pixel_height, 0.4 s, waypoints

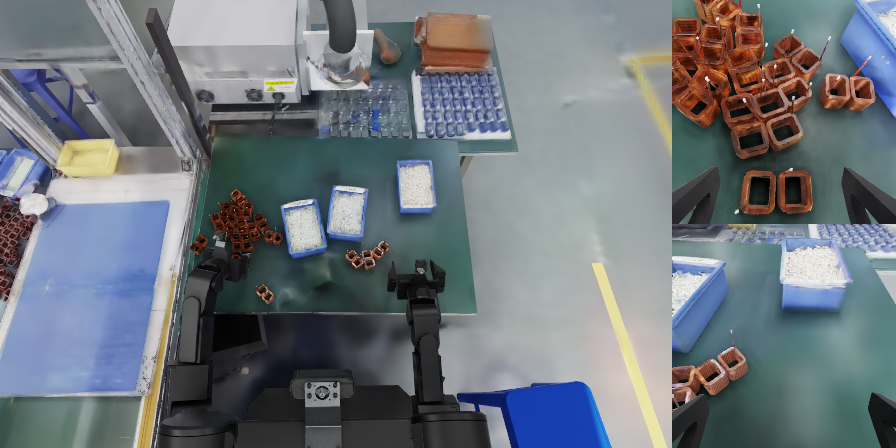R 201 1084 412, -2 39 92, 100 -3 4, 99. L -285 1114 456, 24 67 70, 97 -10 -24, 77. Camera 1175, 0 90 44, 100 0 0

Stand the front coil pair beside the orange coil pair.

R411265090 L238260021498500500501
